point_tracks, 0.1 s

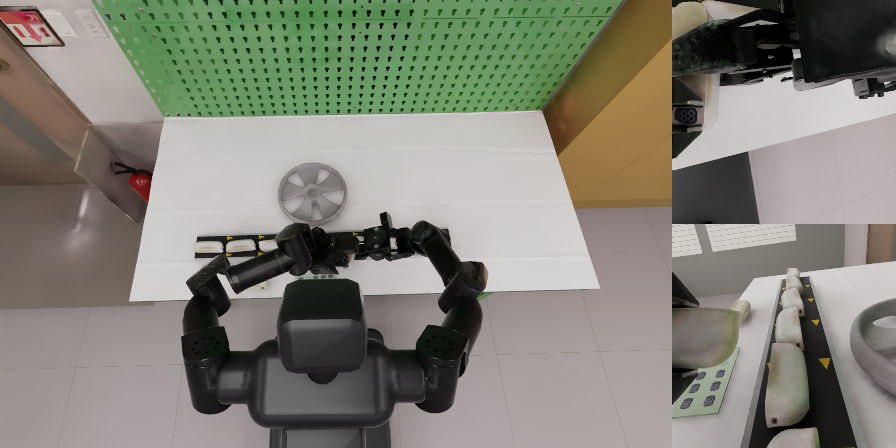R 51 107 1361, -87 24 44, 50 42 76, 38. L 29 135 1317, 49 42 76, -15 91 -40, 12. Camera 1427, 1 -40 -92
0: (380.4, 246.4, 1.309)
1: (346.2, 250.6, 1.339)
2: (353.7, 256.4, 1.383)
10: (326.7, 250.0, 1.225)
11: (343.5, 266.7, 1.310)
12: (344.8, 258.1, 1.323)

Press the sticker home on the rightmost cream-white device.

0: (379.9, 246.2, 1.308)
1: (348.2, 252.4, 1.352)
2: (350.7, 254.3, 1.367)
10: (327.1, 251.0, 1.227)
11: (343.5, 269.5, 1.309)
12: (345.4, 257.4, 1.327)
